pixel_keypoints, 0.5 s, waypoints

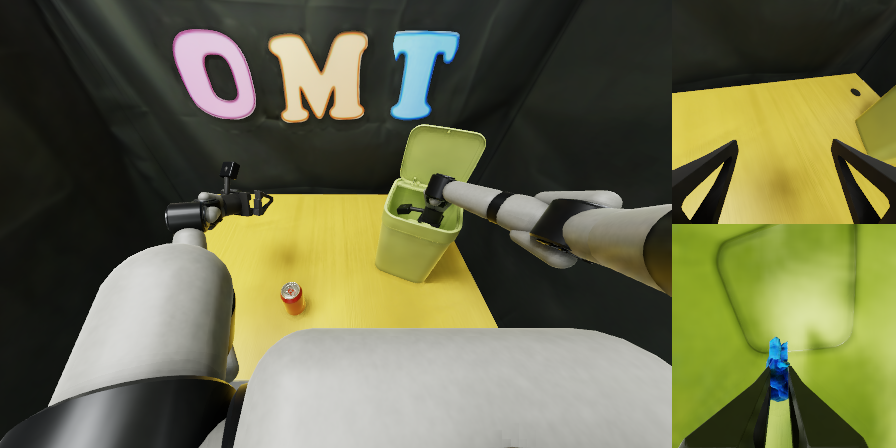R 300 55 740, -6 80 60, 58 -46 67, 15. L -238 -78 654, 43 -25 87, 90 12 -42, 88. Base. Camera 692, 1 -70 -72

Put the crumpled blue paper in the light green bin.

R593498564582539565583535550 L389472500438464497410461503 B500500500
